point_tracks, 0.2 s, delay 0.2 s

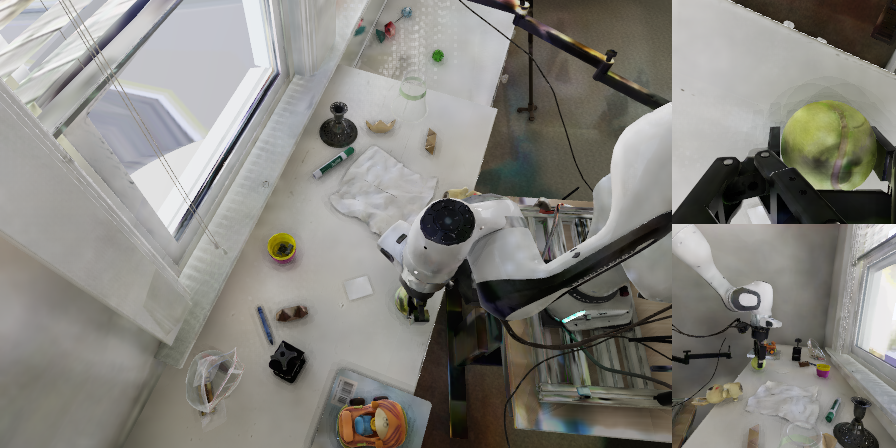R 148 150 918, 0 45 89, 2 89 -45, 63. Camera 915, 0 -45 -89
0: (420.4, 278.6, 0.811)
1: (408.4, 280.0, 0.937)
2: (412.5, 320.0, 0.900)

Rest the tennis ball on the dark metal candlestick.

0: (419.2, 240.3, 0.754)
1: (407.5, 256.9, 0.871)
2: (409.7, 278.1, 0.852)
